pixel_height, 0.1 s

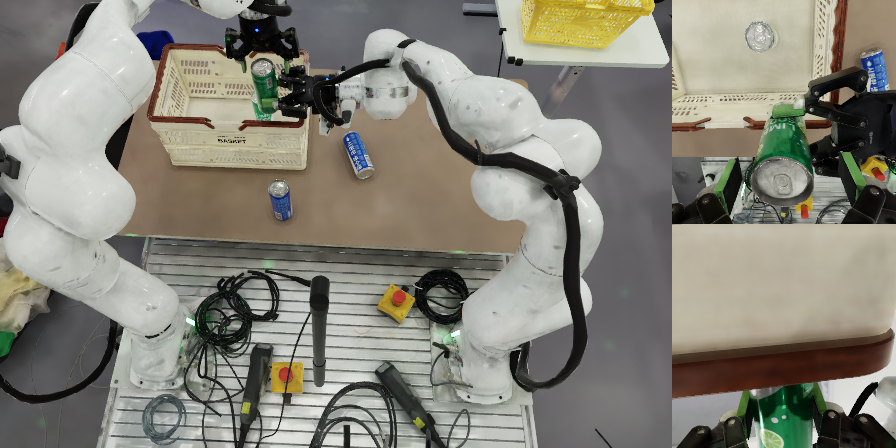R -144 847 741, -100 1 -5, 5 0 -100, 54. L -137 781 746, 0 100 -1, 100 0 2, 88. Camera 1130, 2 90 43, 100 -2 0

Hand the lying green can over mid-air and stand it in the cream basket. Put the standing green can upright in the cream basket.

R266093284500500500460 L266070350500500500496
